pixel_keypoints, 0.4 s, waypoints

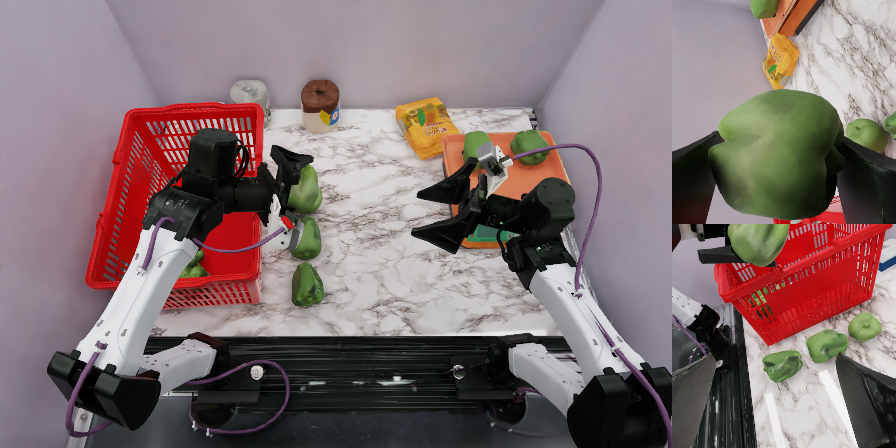R 157 -28 749, -96 -25 8, 23 -67 71, 101. L -59 -73 752, 86 -5 50, -26 81 52, 84. Camera 959, 0 -49 -87

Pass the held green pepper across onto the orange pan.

R635503501569521491571452499 L453471568517493499522457513
